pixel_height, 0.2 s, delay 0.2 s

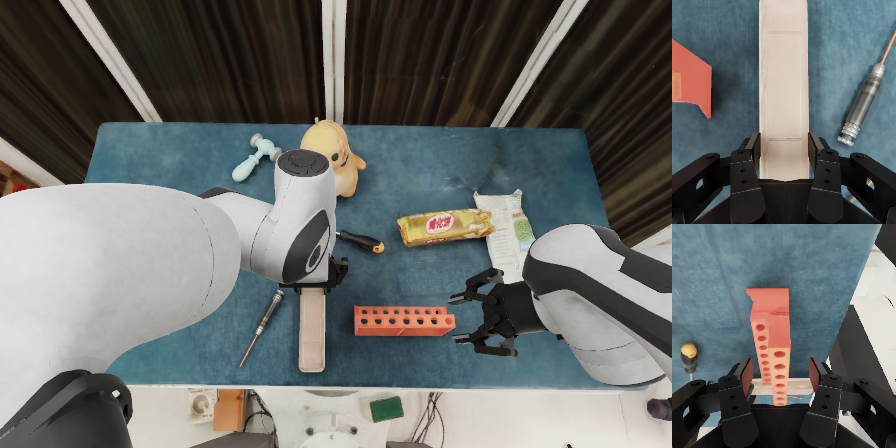R 212 701 123, -58 82 0, 0 0 -100, 52. L -44 783 200, -1 96 -27, -100 -1 0, 41. Camera 831, 0 92 39, 100 0 0

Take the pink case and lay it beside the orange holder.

R460319130500500500499 L314287036499501500460
